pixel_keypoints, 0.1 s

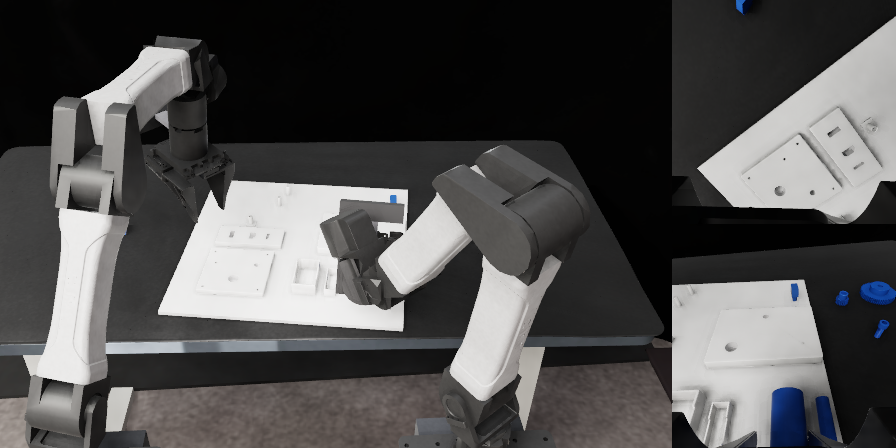R 53 91 1129, 10 -16 98, 99 8 -9, 44. L -203 -24 1134, -9 75 65, 71 -41 58, 50. Camera 776, 0 -81 -59

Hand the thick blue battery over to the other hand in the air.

R532621502519591502555594502 L371385500390466499356490501
